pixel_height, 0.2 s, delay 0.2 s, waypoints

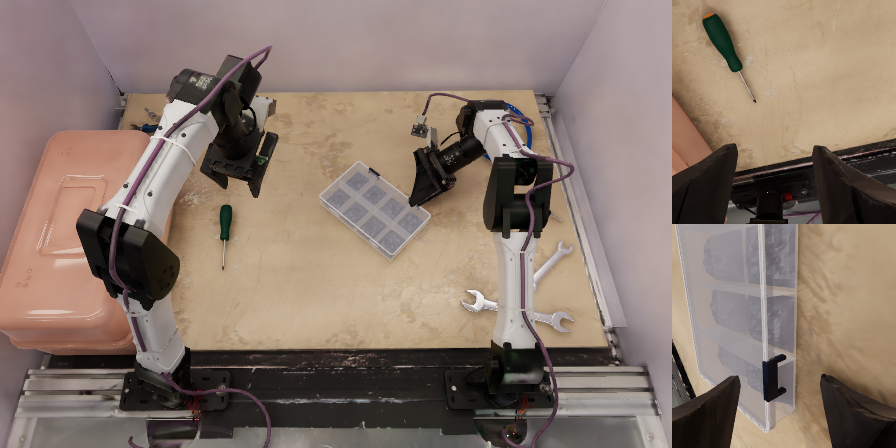R 192 929 584, -76 62 -19, 46 72 51, 60. L -173 743 496, 5 98 20, 96 1 -28, 56. Camera 965, 0 87 48, 100 0 0

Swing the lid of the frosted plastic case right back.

R420193038500504506501 L241184222500500499499
